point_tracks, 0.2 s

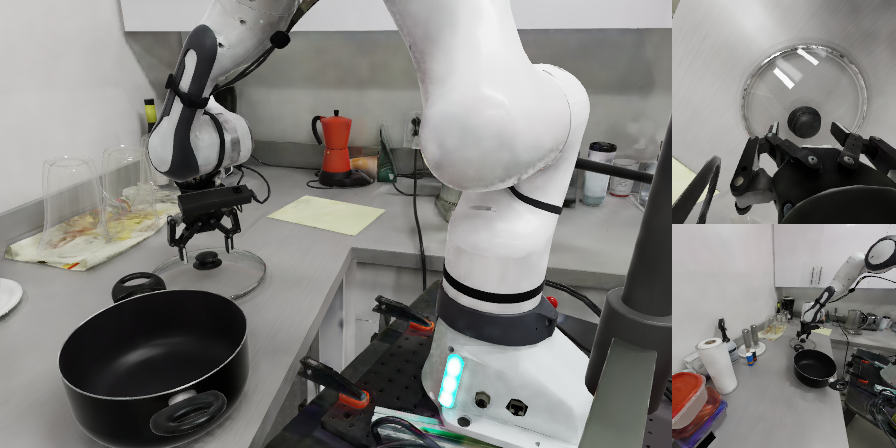R -272 71 986, -1 92 40, -87 19 -46, 88. Camera 491, 0 -92 -38
0: (201.5, 204.8, 0.939)
1: (232.1, 252.2, 1.011)
2: (181.5, 263.5, 0.962)

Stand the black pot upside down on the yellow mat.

0: (202.0, 204.3, 0.937)
1: (232.6, 251.8, 1.009)
2: (182.0, 263.3, 0.959)
